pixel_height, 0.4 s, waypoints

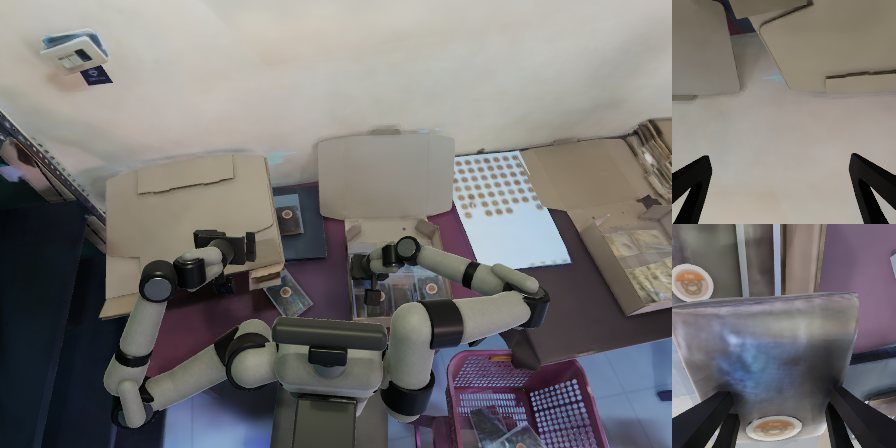R 86 1121 500, -22 96 16, -98 -22 -5, 50. L -237 848 479, 8 61 79, -100 4 7, 89. Camera 1263, 1 86 52, 100 -1 0

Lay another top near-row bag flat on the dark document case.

R326256120500491506497 L234235415500500500501
